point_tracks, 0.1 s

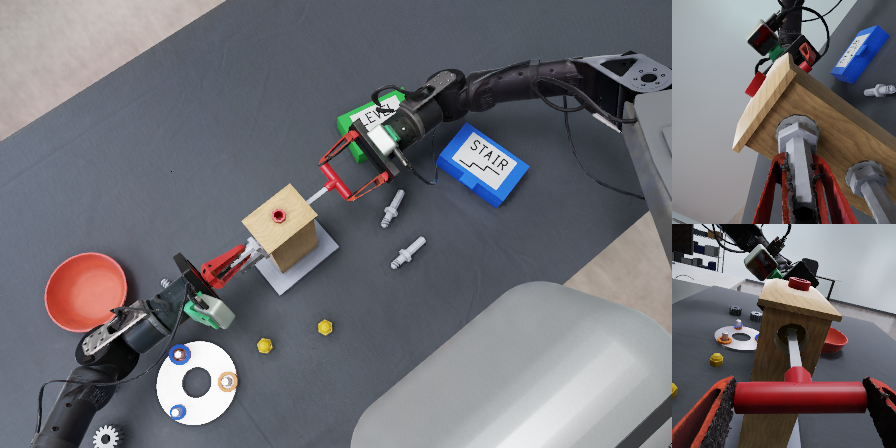R 4 -71 794, -78 60 -17, -61 -79 0, 63. L -145 44 765, 77 -61 18, 36 65 67, 13. Camera 919, 0 -28 -96
0: (396.7, 135.2, 0.815)
1: (355.0, 200.0, 0.794)
2: (322.5, 158.0, 0.794)
10: (174.6, 303.3, 0.744)
11: (245.7, 259.5, 0.776)
12: (235.0, 246.0, 0.754)

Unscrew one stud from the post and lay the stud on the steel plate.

0: (397.4, 136.5, 0.816)
1: (349.5, 196.9, 0.809)
2: (328.4, 162.1, 0.781)
10: (172.9, 304.0, 0.740)
11: (243.5, 259.0, 0.762)
12: (235.5, 248.7, 0.756)
